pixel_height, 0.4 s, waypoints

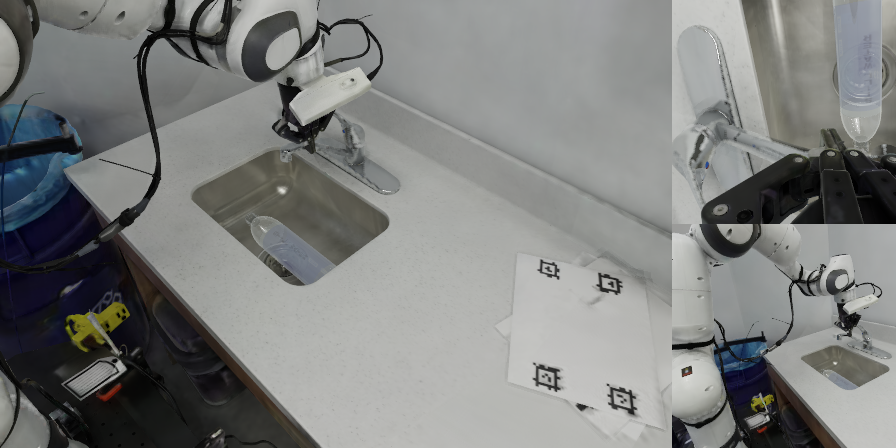R -48 546 769, 8 99 14, -81 15 -57, 0. Camera 690, 0 70 72, 100 0 0

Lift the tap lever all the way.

R315108201505506484550
